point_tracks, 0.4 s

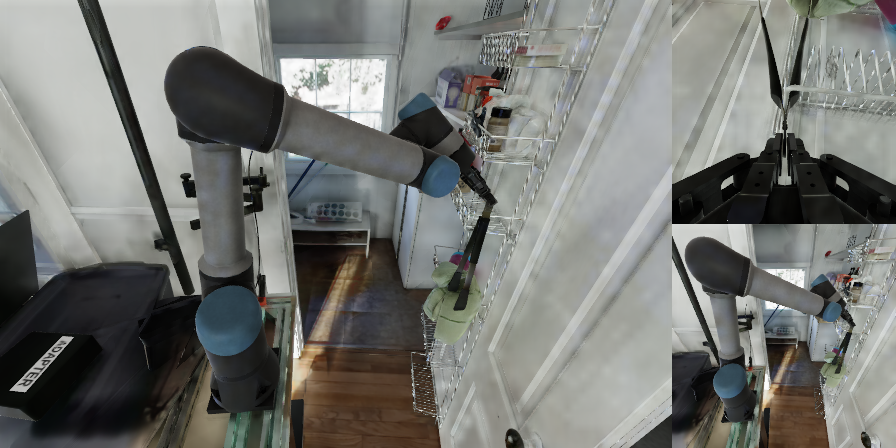R 374 -63 690, 69 70 19, 16 -40 90, 5. Camera 655, 0 -85 -53
0: (458.8, 162.1, 0.667)
1: (490.2, 199.9, 0.679)
2: (486.9, 196.7, 0.701)

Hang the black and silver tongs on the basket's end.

0: (459.2, 162.5, 0.667)
1: (490.1, 200.1, 0.681)
2: (487.5, 197.5, 0.699)
